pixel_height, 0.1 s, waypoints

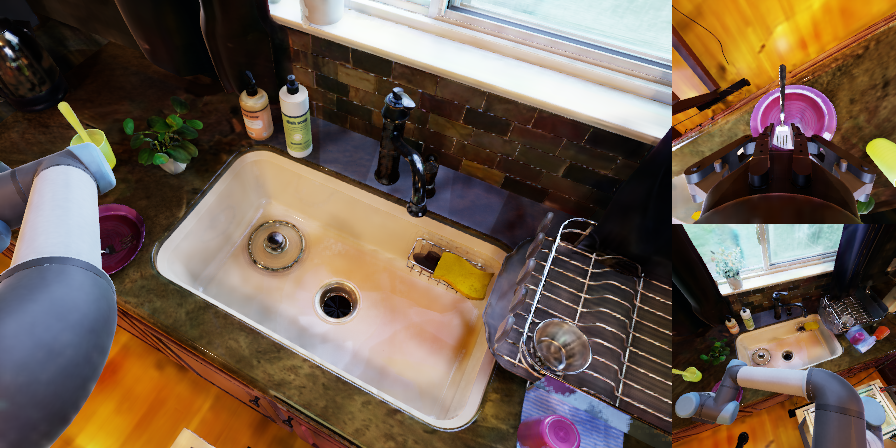R -523 725 434, 13 99 8, -54 0 84, 26. Camera 805, -1 84 54, 100 1 0

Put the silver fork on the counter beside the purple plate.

R082250046500498500501
